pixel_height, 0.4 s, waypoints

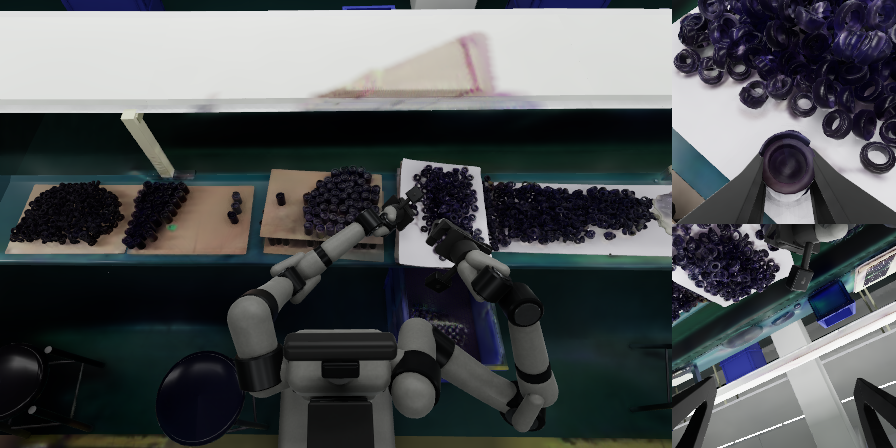R 274 775 397, 1 61 79, -86 -40 32, 89. L 256 1070 636, 66 58 48, 53 9 -84, 26. Camera 1197, 1 88 48, 100 -1 0

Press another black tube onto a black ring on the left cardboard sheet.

R452233424500500500499 L408216111497502501474
